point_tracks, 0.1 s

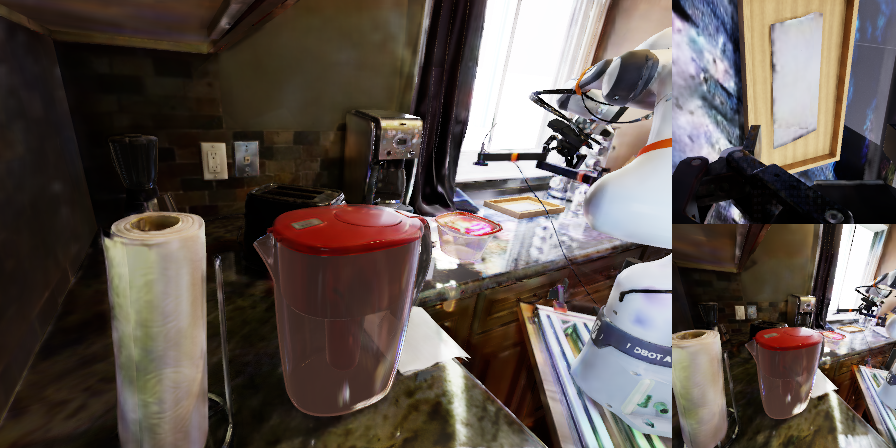R 808 -209 1222, -19 70 69, -37 -70 61, 88. Camera 402, 5 -93 -36
0: (572.4, 140.6, 1.140)
1: (561.9, 177.3, 1.189)
2: (539.6, 160.3, 1.255)

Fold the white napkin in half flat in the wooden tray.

0: (571.7, 142.7, 1.137)
1: (559.5, 179.2, 1.188)
2: (538.0, 161.3, 1.252)
